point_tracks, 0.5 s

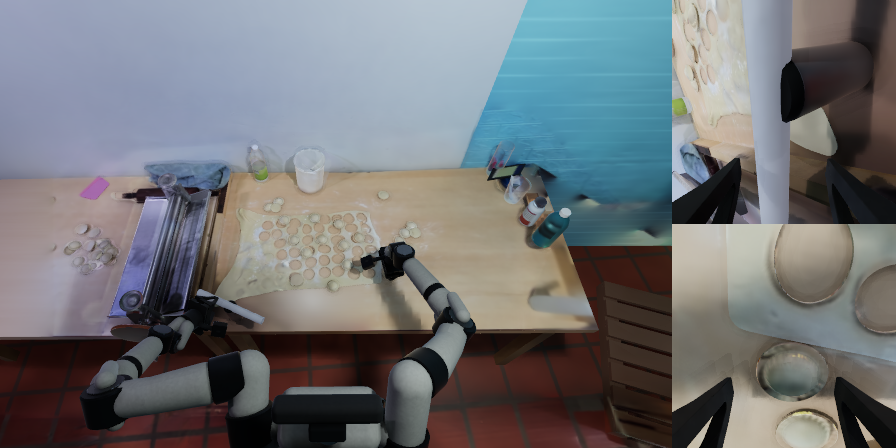R 195 170 1377, 1 57 82, -18 -81 56, 65. L -400 267 1224, 30 -19 93, -28 92 28, 54. Camera 1270, 0 -55 -84
0: (393.2, 254.0, 1.278)
1: (392.4, 280.9, 1.353)
2: (386.3, 260.4, 1.401)
10: (188.5, 322.1, 1.112)
11: (211.0, 315.8, 1.234)
12: (215.2, 296.3, 1.214)

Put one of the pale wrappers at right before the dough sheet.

0: (393.3, 255.1, 1.288)
1: (392.3, 281.6, 1.364)
2: (386.2, 260.9, 1.412)
10: (184.0, 323.5, 1.083)
11: (206.7, 319.1, 1.205)
12: (211.9, 298.3, 1.188)
